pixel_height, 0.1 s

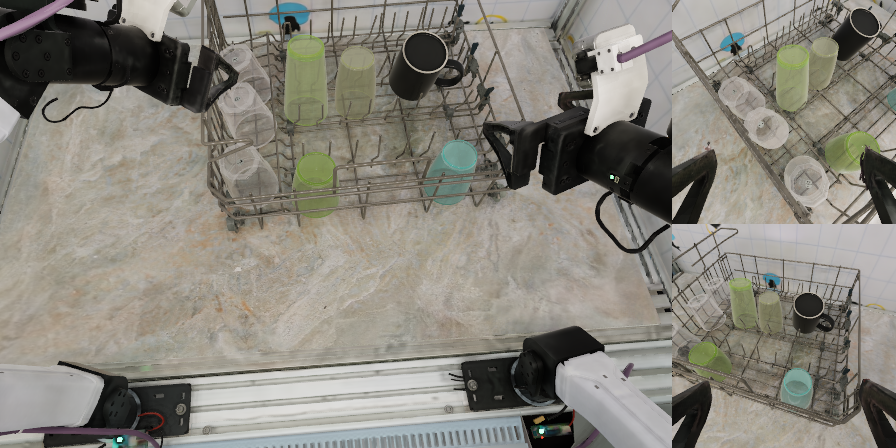R 208 361 303, -37 46 80, 91 2 41, 96. L -166 385 406, 42 66 62, 84 -3 -54, 95. Camera 686, 0 90 44, 100 0 0

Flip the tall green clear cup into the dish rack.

R530116325500500500501 L174079312506511497501
